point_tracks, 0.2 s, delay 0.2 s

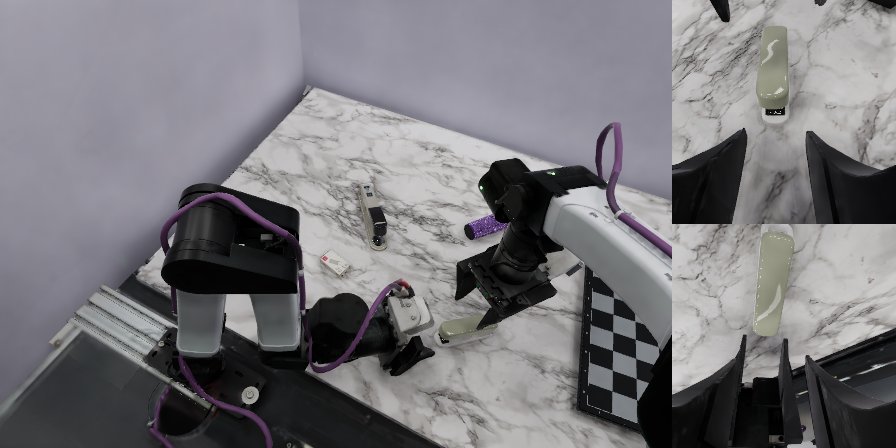R 217 130 670, 2 63 78, 41 71 -58, 52. L 146 188 715, 94 -5 33, 25 77 -59, 48. Camera 726, -1 -61 -79
0: (496.9, 265.0, 0.577)
1: (462.2, 289.1, 0.691)
2: (489.9, 327.1, 0.649)
10: (356.9, 347.3, 0.676)
11: (431.4, 356.6, 0.695)
12: (416.4, 318.7, 0.735)

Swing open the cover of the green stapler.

0: (497.6, 270.1, 0.578)
1: (461.7, 294.0, 0.691)
2: (491.8, 330.6, 0.651)
10: (372.7, 347.6, 0.698)
11: (444.8, 356.6, 0.716)
12: (429.7, 319.7, 0.756)
